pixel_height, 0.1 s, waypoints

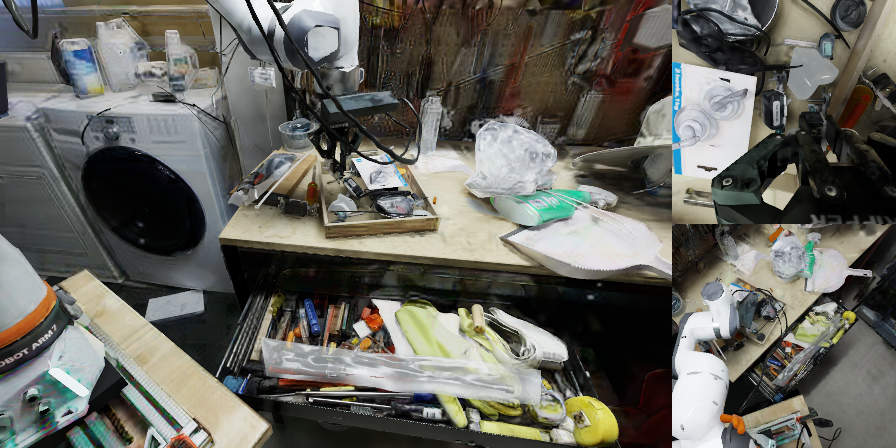R 0 343 685, 1 100 1, -92 1 -39, 22. Camera 438, -1 60 80, 100 1 0

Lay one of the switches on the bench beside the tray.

R338165099500501499478
